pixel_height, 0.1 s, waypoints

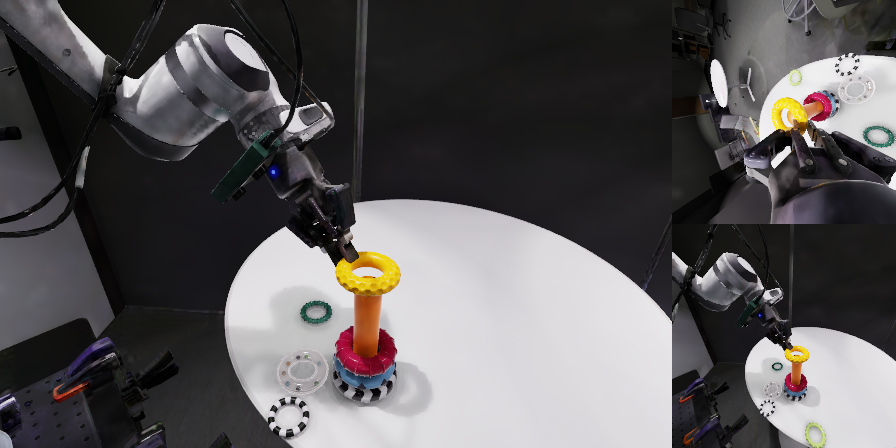R 10 280 421, 51 76 -41, -59 65 47, 23. Camera 503, 0 48 88, 100 0 0

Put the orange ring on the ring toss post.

R346268200500500500477
